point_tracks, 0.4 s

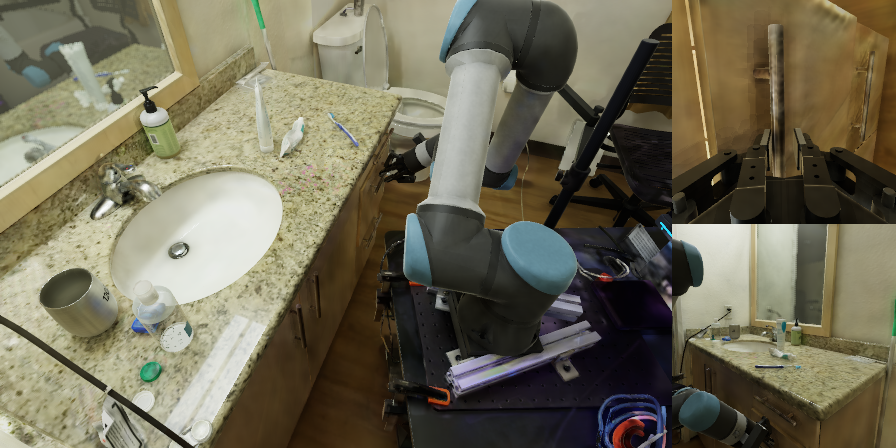R 171 -165 1263, -64 30 71, 67 66 33, 20. Camera 618, 0 -67 -74
0: (414.0, 160.7, 1.177)
1: (382.6, 171.3, 1.256)
2: (390.0, 179.6, 1.269)

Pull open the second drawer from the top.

0: (423.9, 161.1, 1.165)
1: (393.5, 174.7, 1.249)
2: (401.7, 182.5, 1.259)
